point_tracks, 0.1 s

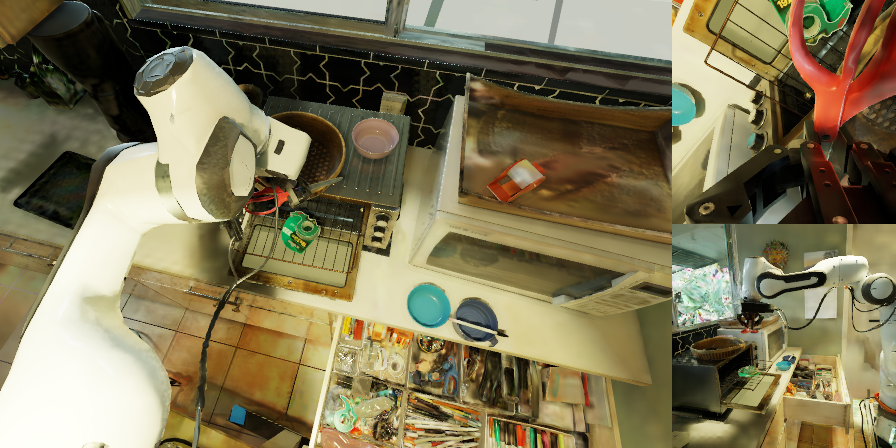R -64 -69 621, 31 25 92, -38 -85 36, 17. Camera 882, 0 -46 -89
0: (274.3, 164.0, 0.510)
1: (307.0, 197.2, 0.614)
2: (300.7, 181.9, 0.627)

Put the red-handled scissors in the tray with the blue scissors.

0: (299.6, 220.4, 0.502)
1: (321.4, 244.2, 0.610)
2: (315.7, 236.7, 0.617)
